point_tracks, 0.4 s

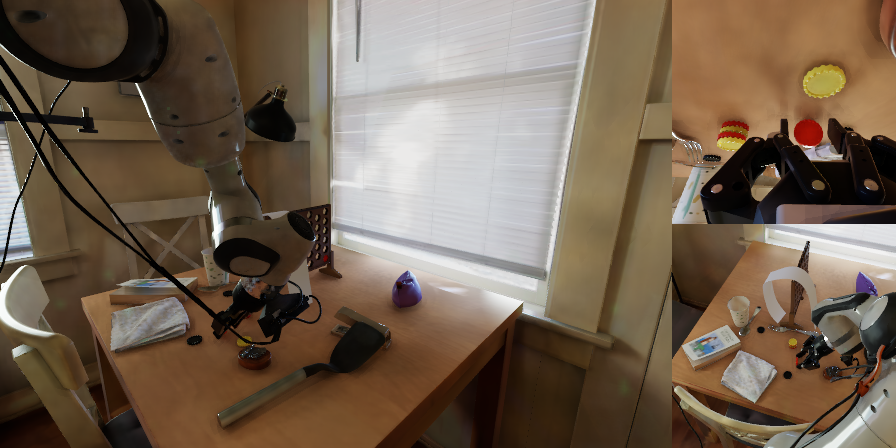R -253 241 766, -55 70 45, -46 20 -87, 48. Camera 429, 0 -97 -23
0: (249.3, 297.2, 0.712)
1: (237.2, 321.5, 0.796)
2: (215.4, 335.5, 0.737)

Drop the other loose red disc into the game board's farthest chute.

0: (245.8, 290.5, 0.707)
1: (239.7, 316.9, 0.795)
2: (212.4, 329.7, 0.733)
